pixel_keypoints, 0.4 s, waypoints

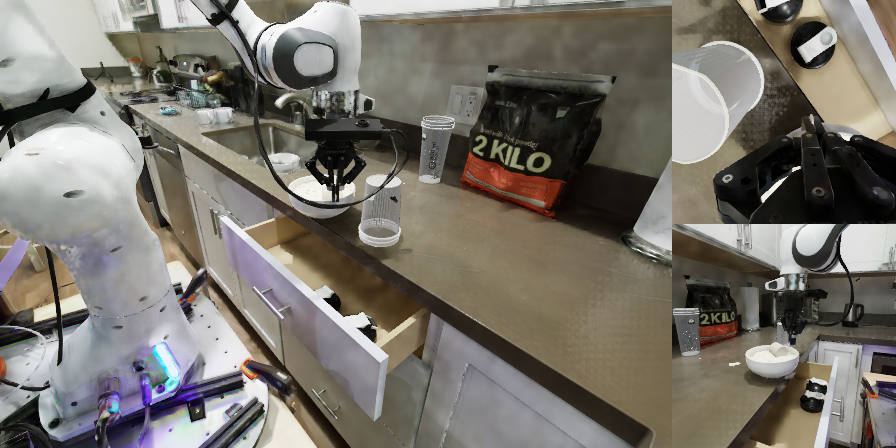R -1 -62 708, 0 87 49, -100 3 -5, 4. Camera 380, 1 -87 -49

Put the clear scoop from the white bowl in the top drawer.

R500326451504416455496416455
